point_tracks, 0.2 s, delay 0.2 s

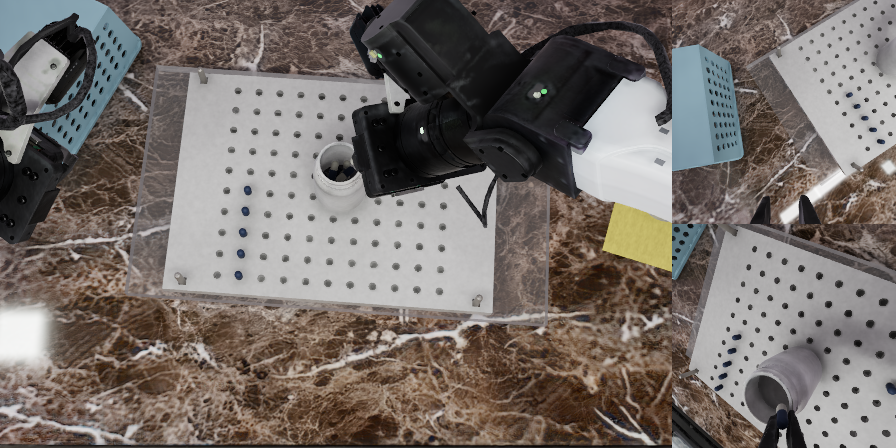R 26 -54 796, -46 11 88, 86 -20 47, 5. L -216 -50 733, 30 -13 94, 81 56 -18, 18. Camera 875, -1 -27 -96
0: (448.8, 131.9, 0.691)
1: (354.4, 162.1, 0.790)
2: (379.8, 157.1, 0.802)
10: (-52.6, 171.2, 0.620)
11: (73.2, 171.9, 0.730)
12: (35.8, 144.9, 0.737)

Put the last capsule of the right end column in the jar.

0: (438.0, 125.3, 0.673)
1: (336.7, 153.4, 0.770)
2: (357.5, 149.5, 0.781)
10: (-63.8, 174.0, 0.616)
11: (63.6, 173.0, 0.726)
12: (26.3, 145.7, 0.732)
